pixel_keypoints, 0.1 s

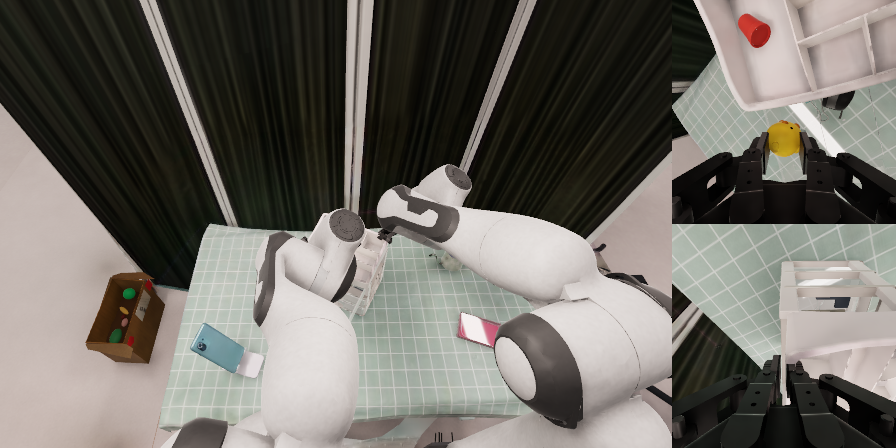R 135 29 1025, -38 40 84, -46 71 -54, 5. L -63 111 948, -25 33 91, 67 74 -8, 27. Camera 1073, 0 -62 -79

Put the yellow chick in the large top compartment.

R569492502548514500546520504 L485546492478567495474558493
